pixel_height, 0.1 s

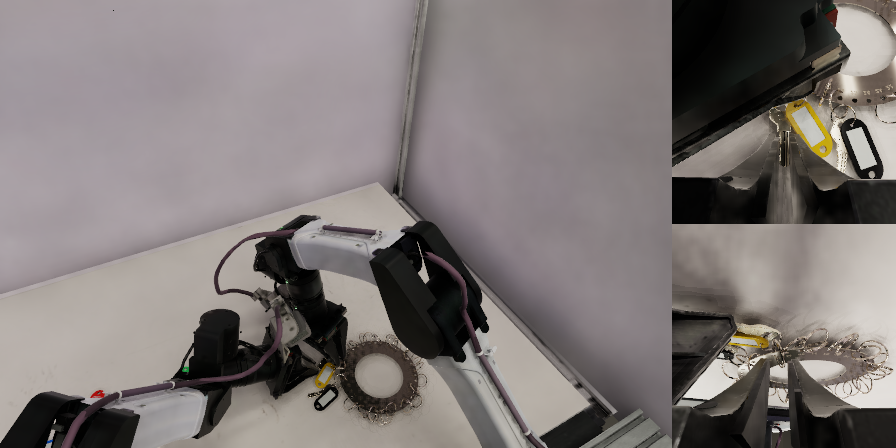R 0 683 422, 14 98 -10, 59 0 81, 15. L -41 692 406, 85 33 41, 44 -2 -90, 6. Camera 714, 0 66 75, 100 0 0

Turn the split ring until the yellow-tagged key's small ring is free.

R334355028499501499499 L312365023500500500494
